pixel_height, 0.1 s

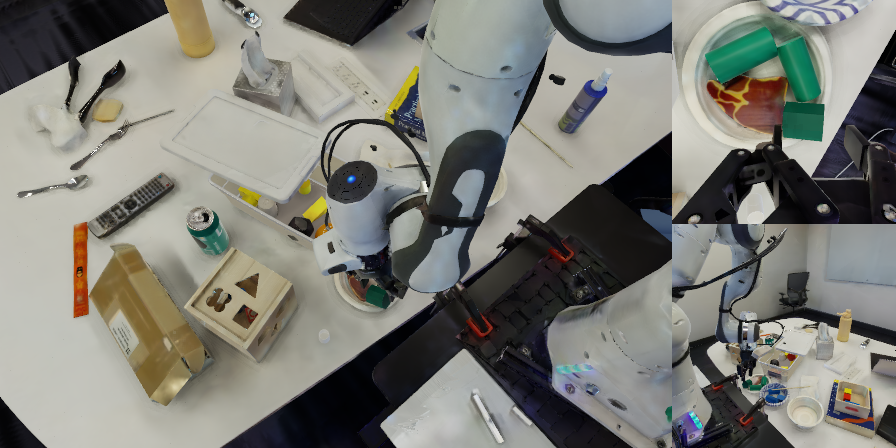R 85 827 274, 18 98 -11, 84 -21 -49, 58. Camera 896, 0 89 45, 100 0 0

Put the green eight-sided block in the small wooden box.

R377289065500500499499
